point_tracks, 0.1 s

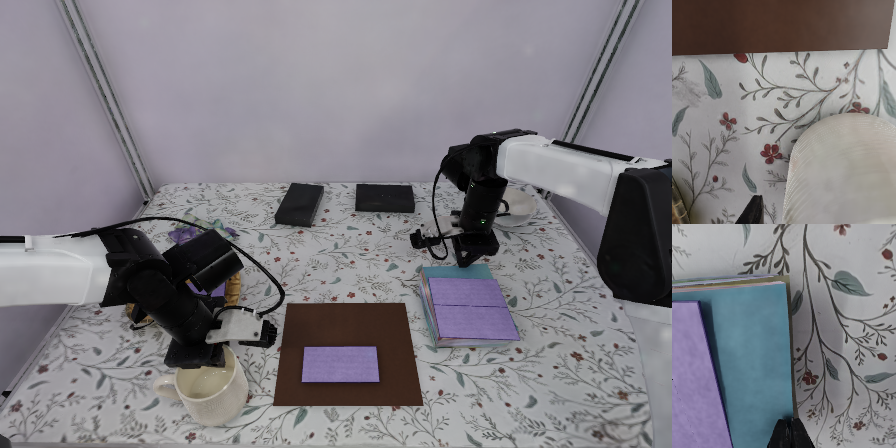R 252 75 689, 1 77 63, 6 -63 77, 0. L -187 209 563, 16 68 71, -2 73 -69, 27. Camera 578, -1 -77 -64
0: (478.4, 213.8, 0.613)
1: (464.4, 265.3, 0.681)
2: (462.2, 258.1, 0.697)
10: (185.6, 316.9, 0.477)
11: (216.9, 367.7, 0.547)
12: (223.9, 339.3, 0.579)

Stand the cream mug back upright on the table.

0: (478.4, 213.9, 0.613)
1: (464.4, 265.5, 0.681)
2: (462.2, 258.2, 0.697)
10: (188.2, 314.0, 0.480)
11: (222.4, 363.8, 0.550)
12: (229.0, 334.7, 0.583)
